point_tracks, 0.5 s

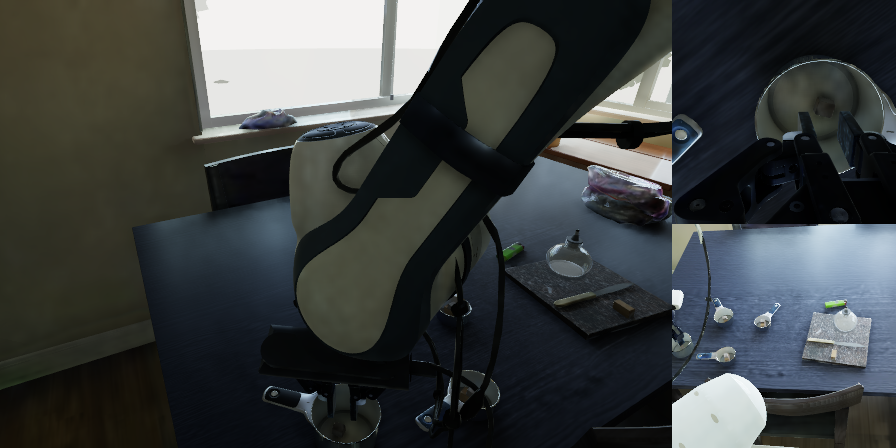R 8 225 516, 2 89 45, -99 -5 16, 23. Camera 483, 0 -89 -45
0: (341.1, 330.8, 0.461)
1: (360.1, 408.0, 0.513)
2: (325.7, 403.8, 0.519)

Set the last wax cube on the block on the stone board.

0: (339.4, 342.3, 0.469)
1: (356.3, 418.3, 0.519)
2: (322.6, 413.2, 0.526)
